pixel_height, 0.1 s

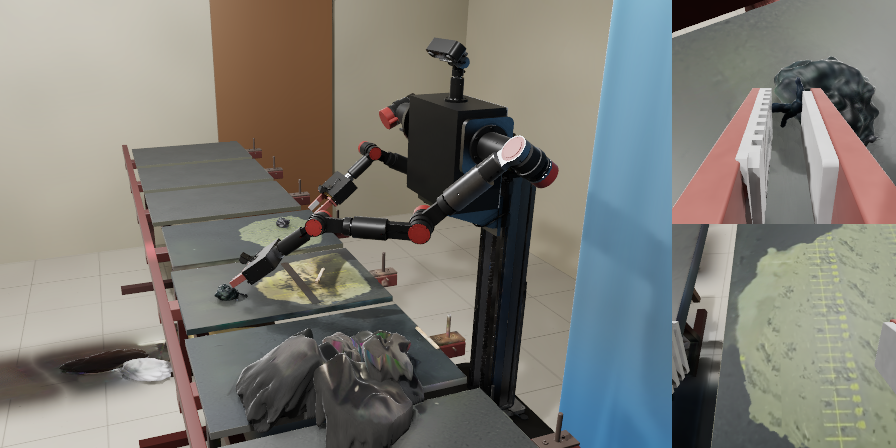R -73 742 2181, -72 63 -28, -33 3 94, 70. L -284 783 1669, -78 62 14, 18 0 98, 11. Camera 856, 0 34 94, 100 0 0

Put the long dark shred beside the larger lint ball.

R316210115500500500500 L236281073500500499489
